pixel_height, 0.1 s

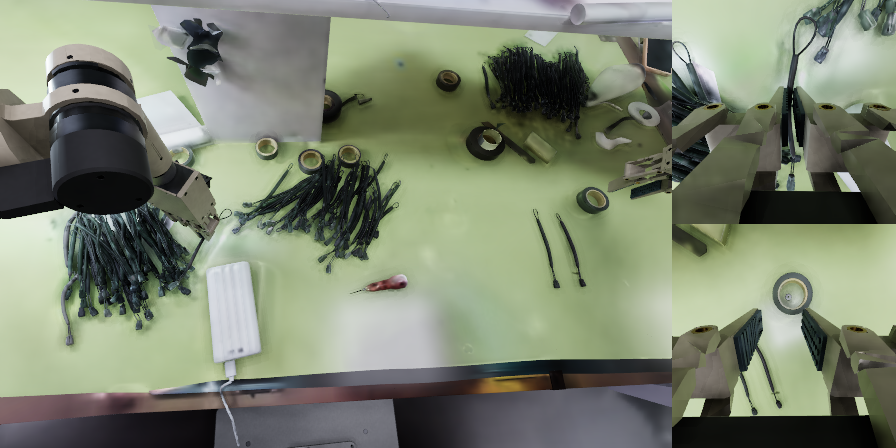R 571 462 294, 6 98 20, 95 0 -30, 33. L -180 518 207, 0 100 -1, 93 0 -37, 5. Base. Head -8 65. Camera 566, 8 91 40, 100 -8 0

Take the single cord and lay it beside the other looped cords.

R627189104500500500501 L209228070500493500496
